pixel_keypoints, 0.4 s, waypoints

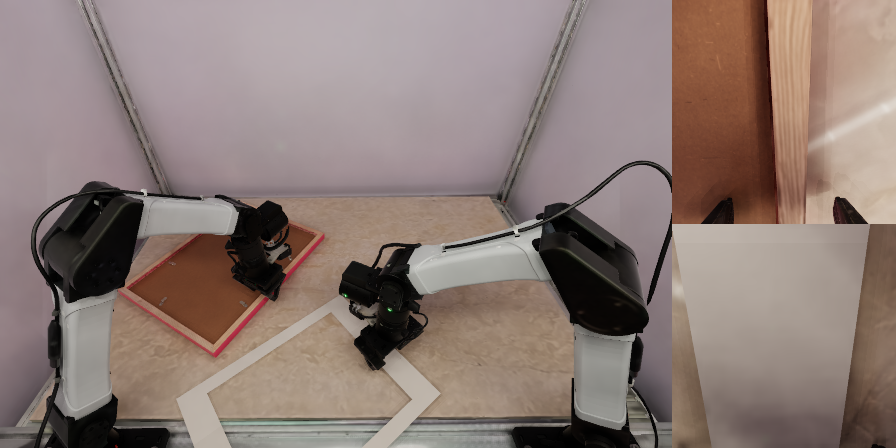R 105 267 674, 1 77 64, 78 -40 47, 78. L -174 162 785, 6 73 68, 86 31 -40, 55. Camera 649, -1 -77 -64

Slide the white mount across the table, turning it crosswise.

R557642504542705516561682486 L417551501432603516425598487
